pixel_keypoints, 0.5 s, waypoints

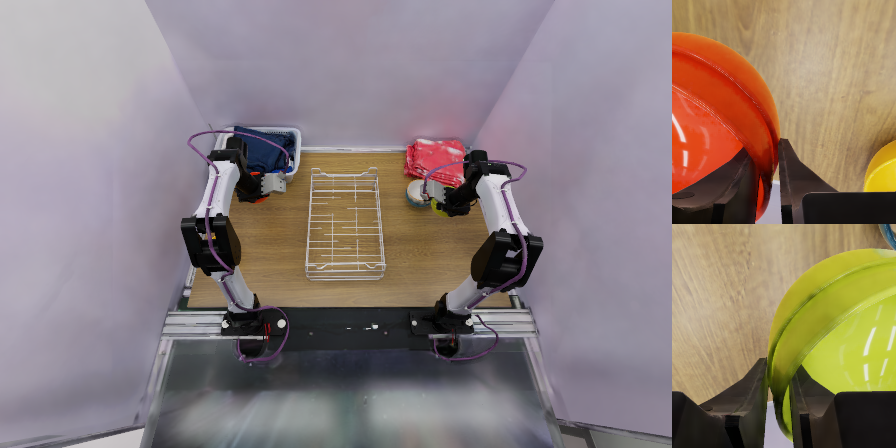R 382 -40 934, -23 32 92, 11 -93 35, 12. L -283 -87 960, 22 30 93, 9 94 -32, 11. Camera 952, 1 -49 -87

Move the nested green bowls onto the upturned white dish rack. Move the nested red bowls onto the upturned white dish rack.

R577480428559504441559494436 L457426463469454470469446466
